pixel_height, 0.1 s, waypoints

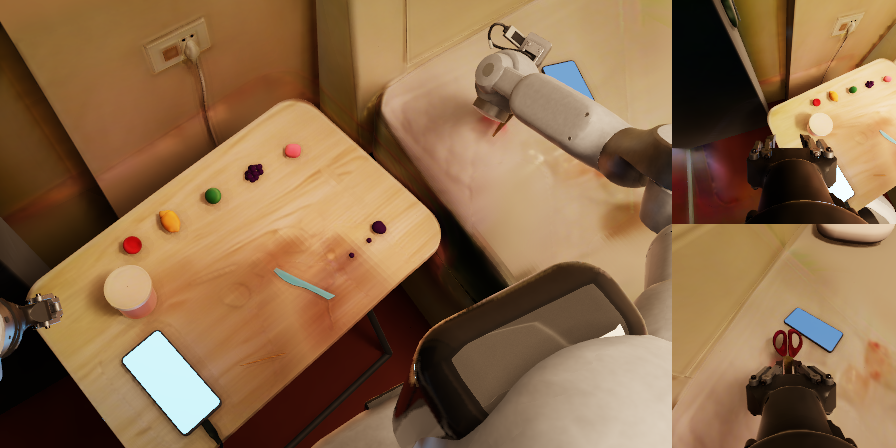R 355 1130 819, 32 82 47, 82 1 -57, 19. L -398 895 306, -13 91 40, 95 0 30, 49. Camera 1187, 0 90 44, 100 0 0

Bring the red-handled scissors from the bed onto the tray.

R520091094500500500481 L035313292500500500501
